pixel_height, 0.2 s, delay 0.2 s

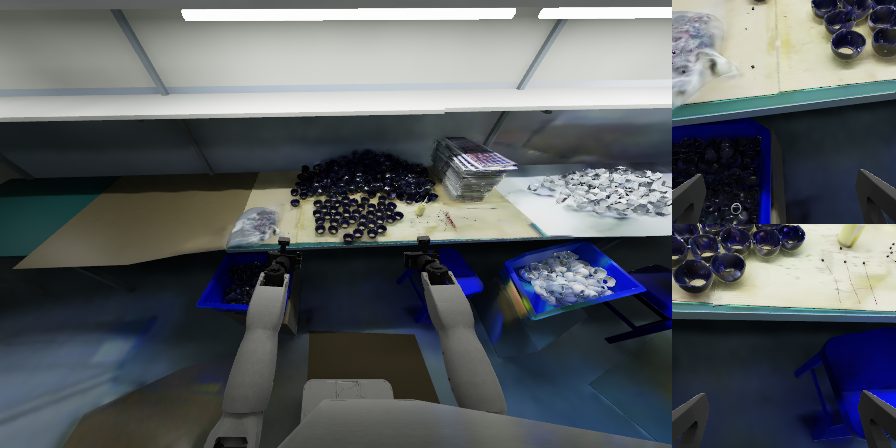R 354 716 442, 9 60 79, 99 -13 -2, 89. L -217 719 442, -5 60 80, 99 12 -3, 89. Base. Camera 913, 0 76 65, 100 0 0

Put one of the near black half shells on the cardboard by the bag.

R417254197500500500499 L288254193 B519504486
